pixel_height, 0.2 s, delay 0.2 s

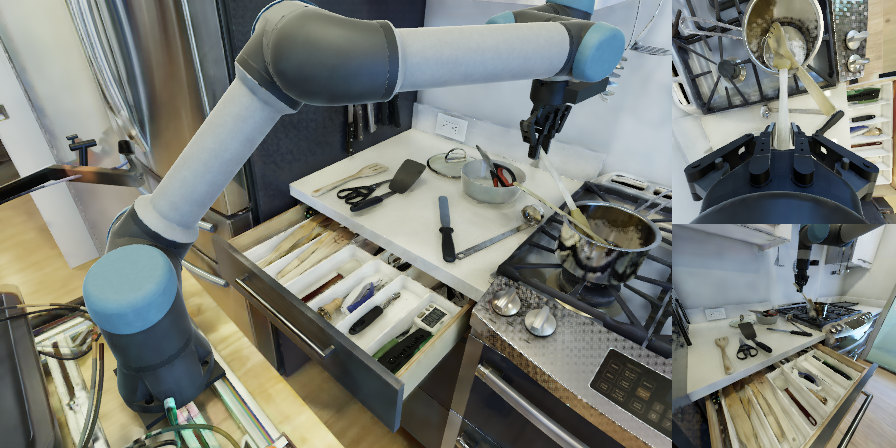R 430 373 798, 9 100 4, -85 10 -52, 24. Camera 618, -1 58 82, 100 2 0

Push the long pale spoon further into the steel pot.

R539149243500500500476
